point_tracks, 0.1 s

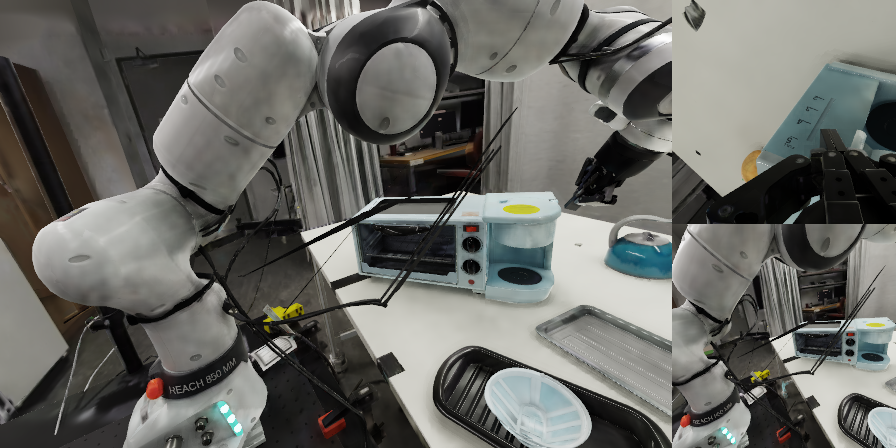R 506 -41 584, 1 60 80, -35 75 -56, 0. Camera 426, -16 -93 -32
0: (619.6, 160.4, 0.488)
1: (572.8, 201.3, 0.589)
2: (574.1, 208.0, 0.578)

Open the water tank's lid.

0: (606.8, 160.4, 0.495)
1: (563.3, 200.8, 0.596)
2: (564.3, 207.4, 0.585)
